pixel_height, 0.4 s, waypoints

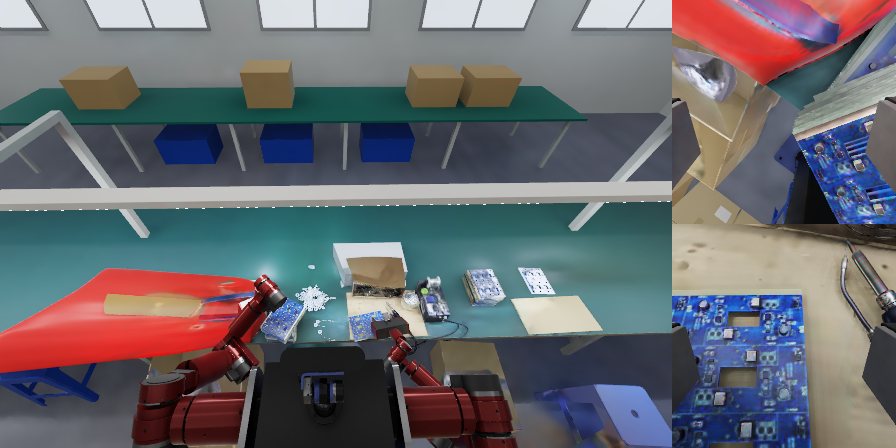R 230 1271 574, -14 71 69, 98 0 20, 78. L -333 1131 523, -26 97 -2, 79 22 57, 78. Camera 1318, 0 73 69, 100 -1 0

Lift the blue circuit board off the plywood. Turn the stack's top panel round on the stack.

R383319047500500500500 L274314172532467519500
